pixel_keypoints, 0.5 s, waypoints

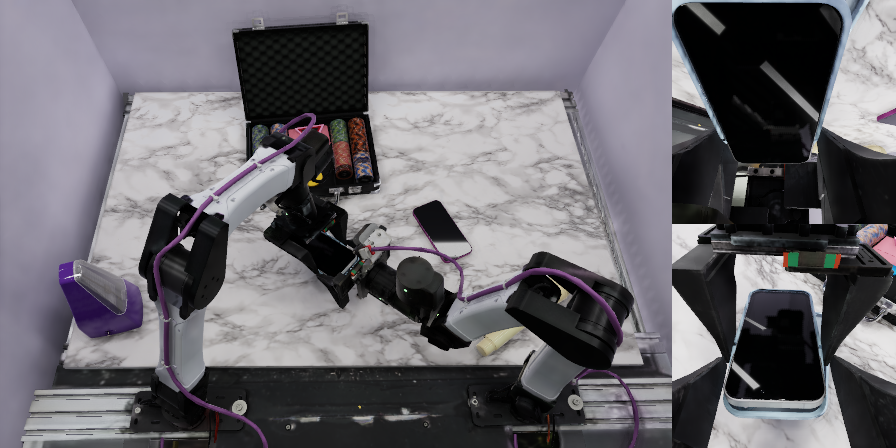R 2 67 944, -77 -48 41, 62 -69 37, 86. L -19 57 959, 19 64 74, 65 -65 39, 75. Camera 954, 0 -50 -87

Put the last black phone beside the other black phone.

R552586462486588501523527504 L476482503503521501476562507
